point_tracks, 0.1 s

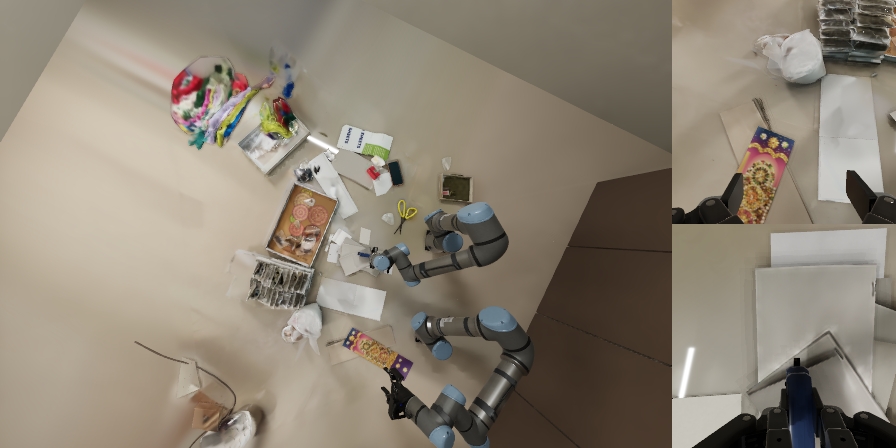R 233 210 1358, 1 4 100, -20 98 -4, 21. L 222 718 981, -47 -3 88, 13 -99 3, 88. Camera 1434, 0 -4 -100
0: (375.2, 258.7, 1.238)
1: (372.5, 253.2, 1.359)
2: (371.3, 259.5, 1.357)
10: (402.7, 396.9, 0.876)
11: (384.7, 365.8, 0.983)
12: (381.9, 389.1, 0.979)

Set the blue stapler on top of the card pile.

0: (369.7, 263.2, 1.258)
1: (367.1, 259.1, 1.379)
2: (366.6, 262.1, 1.378)
